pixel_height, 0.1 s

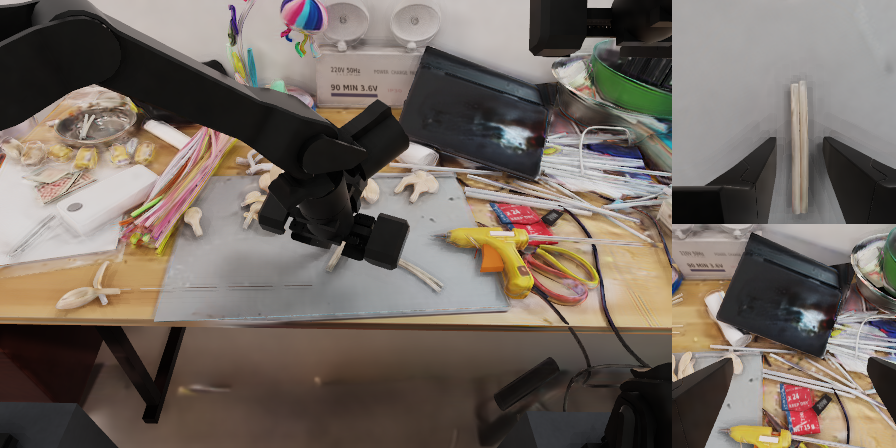R 281 180 470, 0 66 75, 100 -1 1, 86. L 14 439 409, 16 92 35, 92 -1 -39, 28. Camera 456, 2 69 72, 100 -2 0

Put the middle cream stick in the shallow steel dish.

R588049276500500500500 L339247016500501500475
